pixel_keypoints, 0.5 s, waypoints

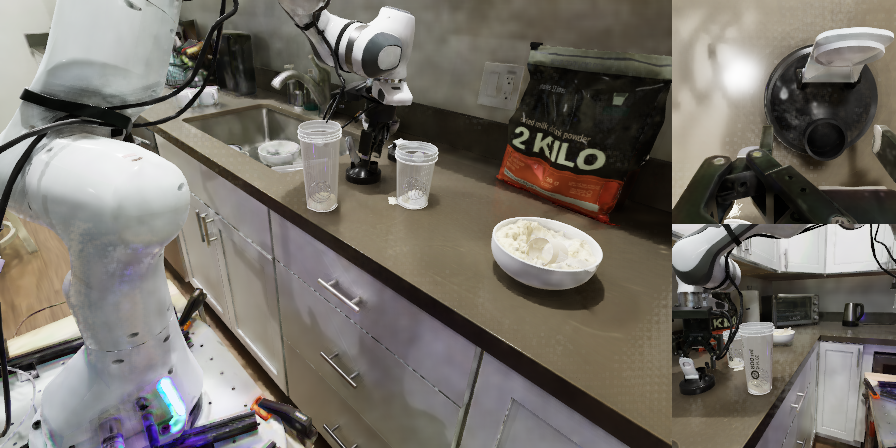R 89 -162 1026, -13 82 56, 45 -45 77, 74. Camera 432, -1 -86 -51

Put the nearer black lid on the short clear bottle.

R546343503531419506543401500
